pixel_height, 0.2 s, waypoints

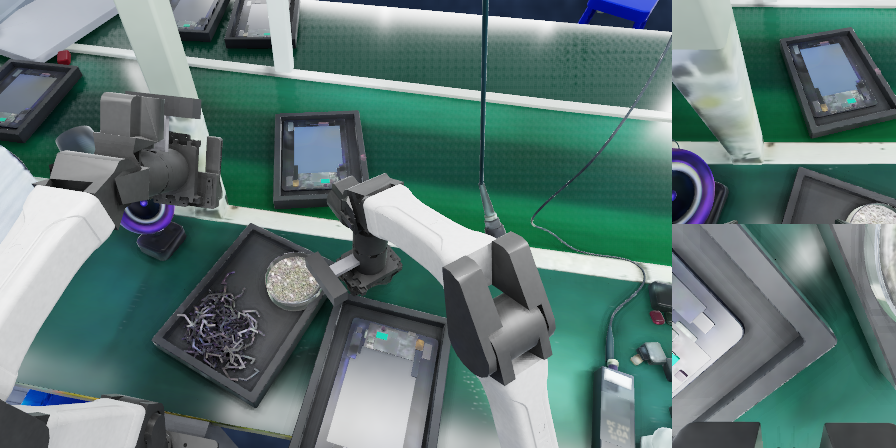R 96 731 426, 2 100 -4, -53 5 85, 7. L -222 534 467, 13 65 75, 99 0 -17, 72. Camera 771, 0 80 60, 100 0 0

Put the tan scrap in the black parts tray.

R387271058505499502493 L196192236
